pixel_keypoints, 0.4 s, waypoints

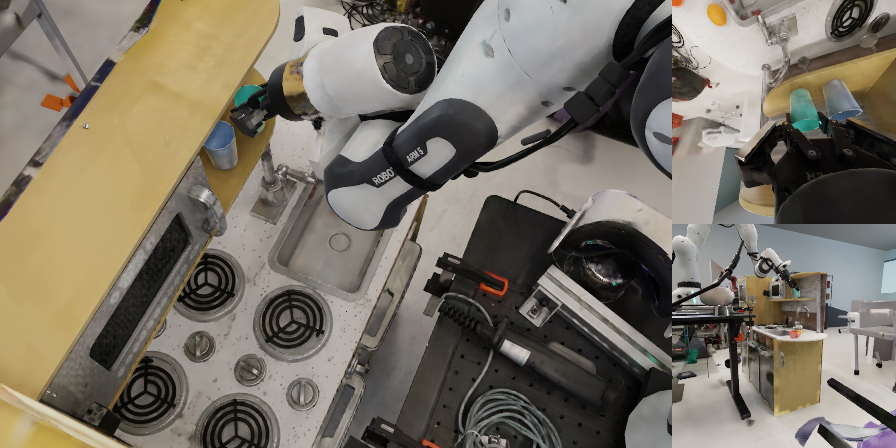R -119 -169 902, -55 -1 84, -62 68 -39, 48. Camera 1045, 0 -45 -89

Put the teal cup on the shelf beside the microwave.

R452293515418305505405322523
